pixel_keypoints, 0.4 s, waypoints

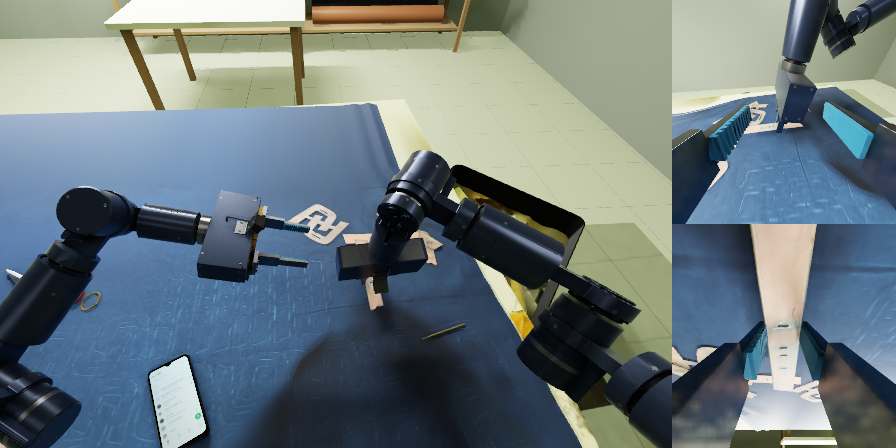R 77 122 713, -4 45 89, -99 10 -9, 28. L -63 38 580, 97 17 20, 1 75 -66, 71. Base. Head 0 49. Camera 652, 1 -66 -75

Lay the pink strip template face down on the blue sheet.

R544555506543581505528583507 L398516500464561503467505497 B500500500
